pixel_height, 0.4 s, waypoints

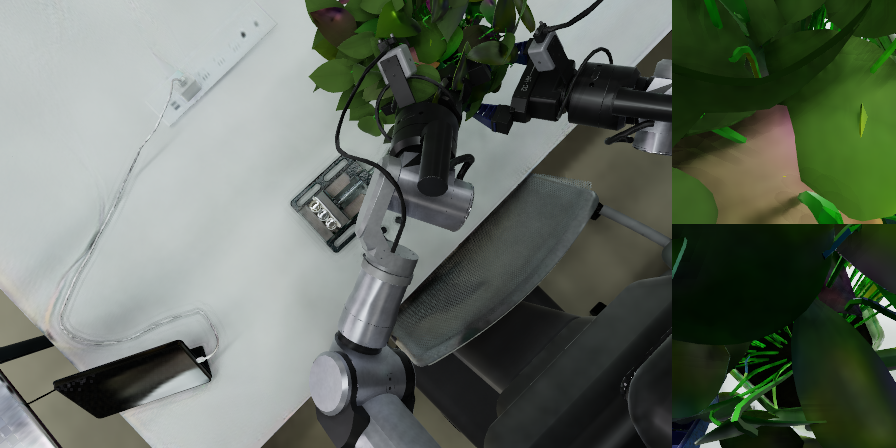R 224 816 281, -84 44 32, 45 23 86, 103. L 160 785 301, 18 51 84, 78 -60 19, 103. Camera 1002, 0 100 5, 100 0 0

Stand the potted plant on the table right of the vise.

R465086154500499503500 L447065180501504497500
